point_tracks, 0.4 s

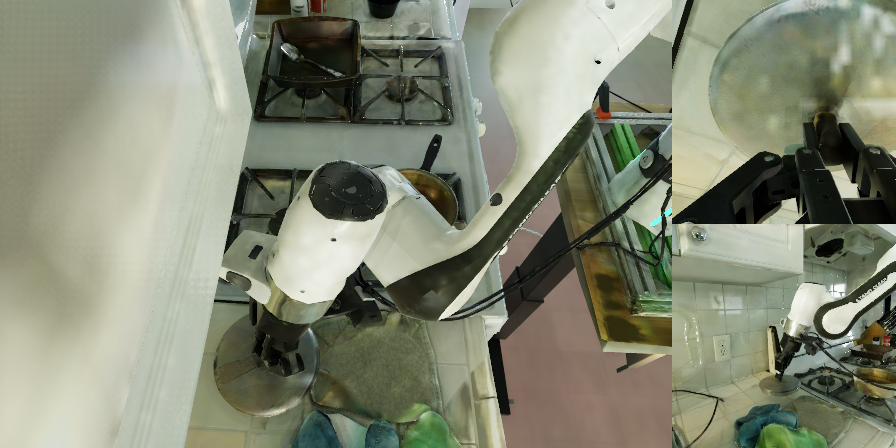R -104 184 623, -33 63 70, 42 76 -49, 20. Camera 715, -1 -53 -85
0: (284.1, 311.8, 0.539)
1: (258.2, 340.5, 0.633)
2: (267.8, 366.1, 0.613)

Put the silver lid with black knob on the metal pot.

0: (312.8, 271.6, 0.549)
1: (287.6, 313.0, 0.637)
2: (293.7, 324.6, 0.628)
